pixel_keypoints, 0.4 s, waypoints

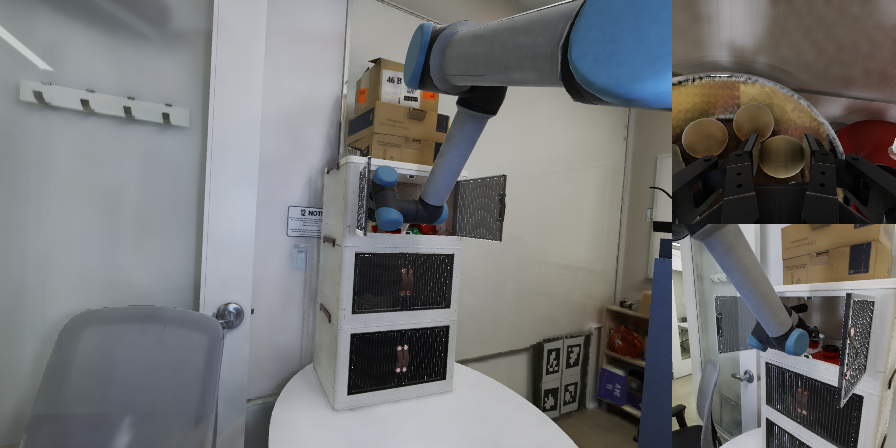R 120 -1 1072, -12 52 85, 96 -17 24, 38. Camera 628, 6 -100 -3

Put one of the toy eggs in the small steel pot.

R539471480529490496534489487
